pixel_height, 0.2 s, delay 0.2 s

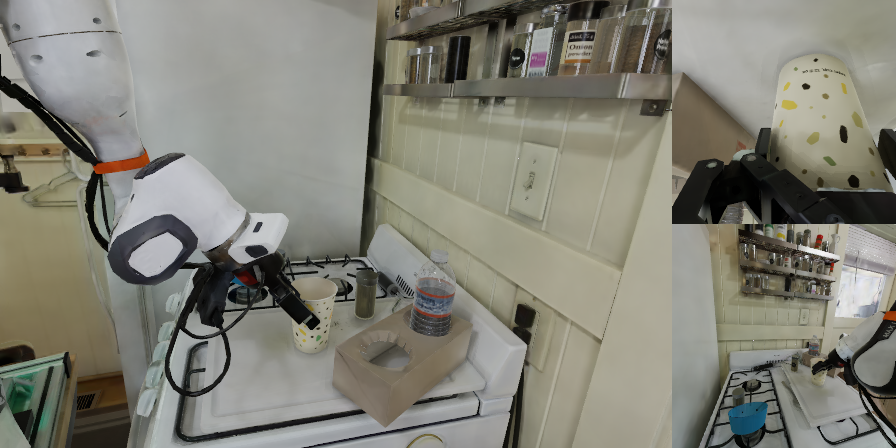R -35 368 591, 56 79 26, -41 -1 91, 78. Camera 501, 1 32 95, 100 -5 0

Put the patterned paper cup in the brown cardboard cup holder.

R307313132499500500501
